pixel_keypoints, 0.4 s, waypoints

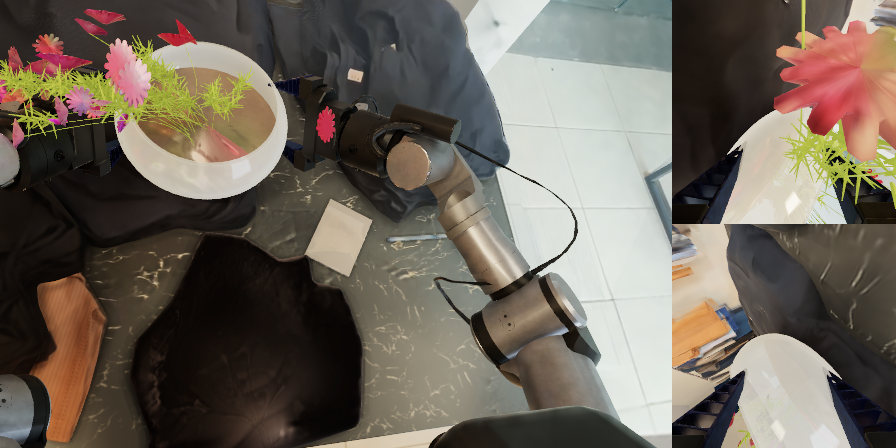R -105 -189 868, -79 -38 48, -11 86 51, 89. L -321 -175 790, 27 -45 85, 14 -86 -50, 87. Camera 851, 29 -38 -88

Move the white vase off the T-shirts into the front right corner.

R493360492440280492436370490 L238359493291273494296370493
